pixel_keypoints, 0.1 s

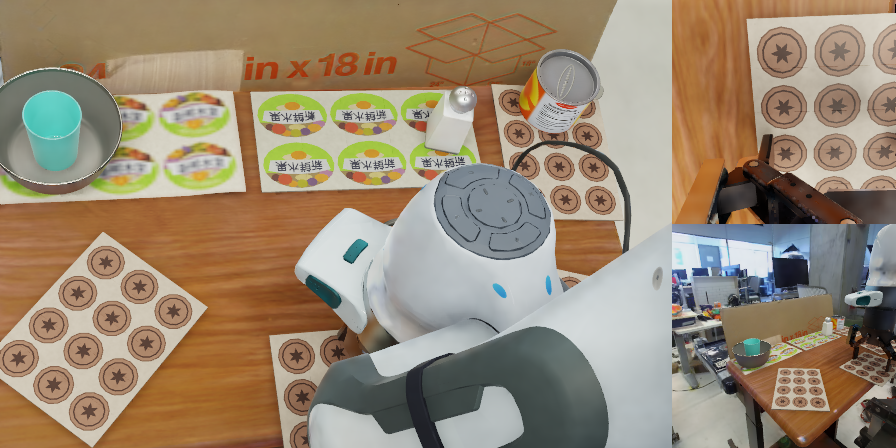R 19 141 902, -20 44 88, 15 90 -41, 88. Camera 861, 19 -43 -88

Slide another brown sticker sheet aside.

R532649461484638465520818467
